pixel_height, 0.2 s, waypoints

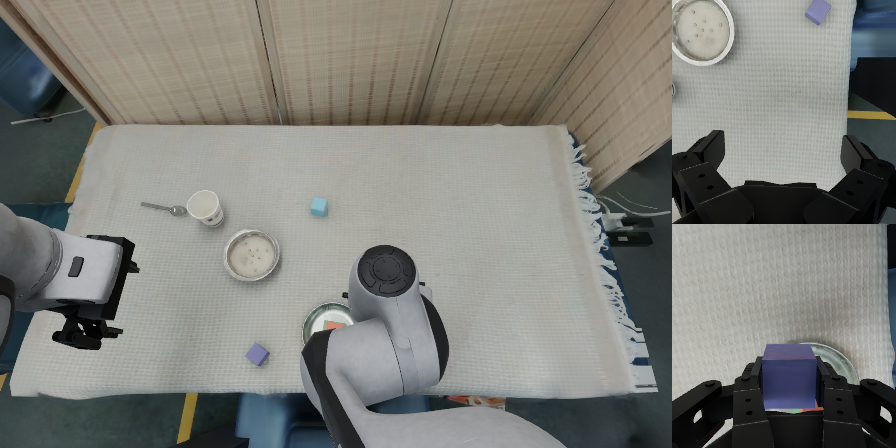R 63 740 119, 2 100 -1, -16 -1 -99, 33. L -322 540 115, 1 100 2, -5 2 -100, 85. Camera 858, 0 91 40, 100 0 0

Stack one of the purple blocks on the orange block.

R346325145501501502467
